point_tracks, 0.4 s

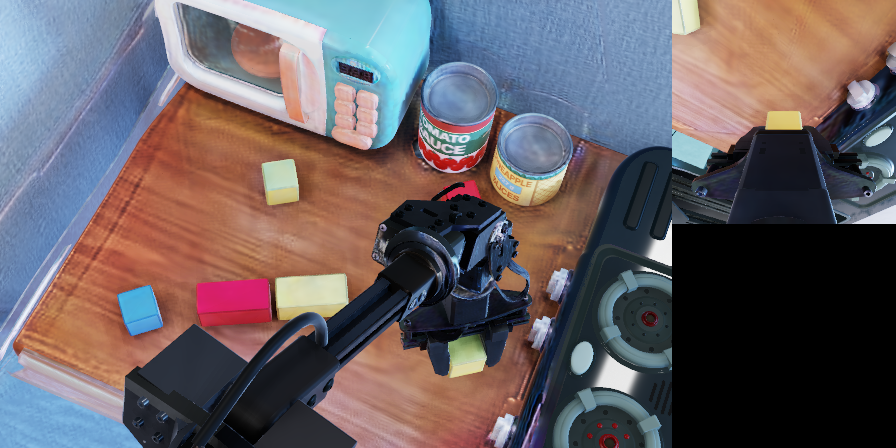R 100 98 845, 4 62 78, 98 -20 10, 29. Camera 862, 0 -46 -89
0: (471.1, 257.6, 0.751)
1: (432.8, 355.6, 0.842)
2: (492.7, 342.6, 0.847)

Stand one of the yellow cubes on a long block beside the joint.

0: (388.3, 230.2, 0.759)
1: (375.8, 327.1, 0.851)
2: (400.3, 322.3, 0.853)
